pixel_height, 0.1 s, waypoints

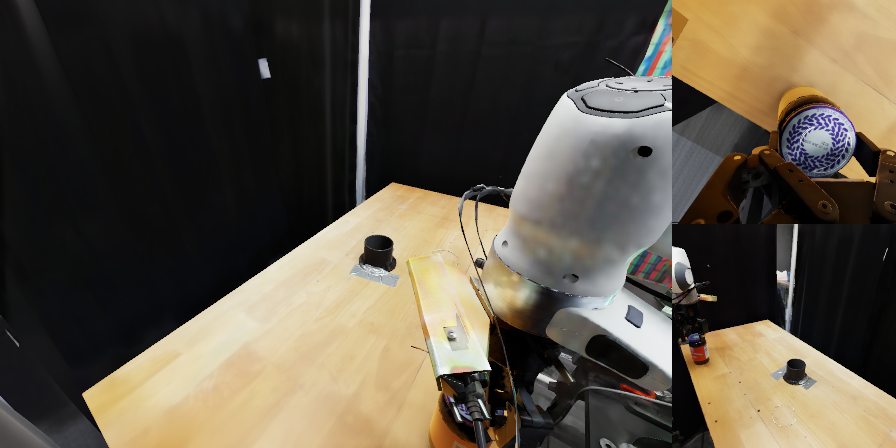R 168 357 183, -4 100 1, 8 -1 100, 66. Camera 478, -1 50 87, 100 1 0

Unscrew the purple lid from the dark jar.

R485413101499479495460
